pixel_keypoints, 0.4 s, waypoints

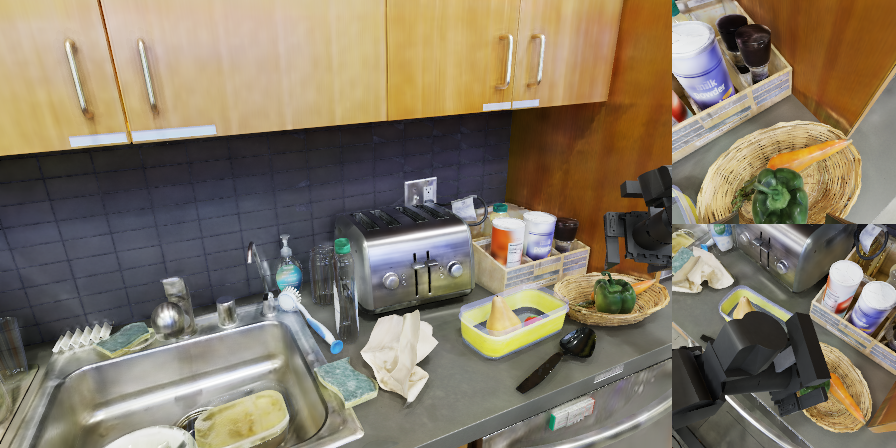R 603 90 798, 23 29 93, 96 6 -26, 74. Camera 532, -6 -94 -33

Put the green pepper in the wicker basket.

R824535487765551490818557490
